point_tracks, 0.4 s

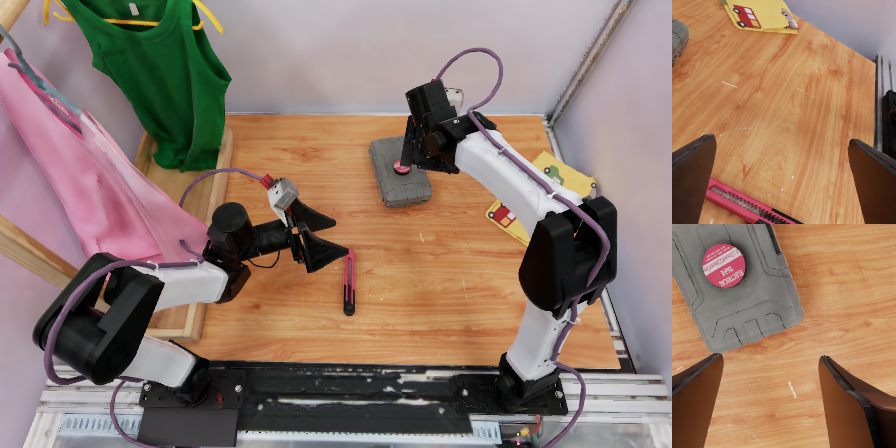R 198 -133 868, 16 -16 97, 98 16 -13, 65. L -2 20 774, 95 -27 14, 27 55 -79, 87. Camera 854, -2 -51 -86
0: (432.0, 163.1, 0.751)
1: (408.1, 159.6, 0.873)
2: (447.6, 165.1, 0.862)
10: (274.2, 252.0, 0.757)
11: (342.9, 251.5, 0.731)
12: (328.0, 219.6, 0.816)

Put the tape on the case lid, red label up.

0: (432.5, 161.3, 0.737)
1: (407.3, 157.4, 0.859)
2: (447.8, 162.7, 0.849)
10: (274.2, 252.0, 0.757)
11: (342.9, 251.6, 0.731)
12: (327.9, 219.4, 0.816)
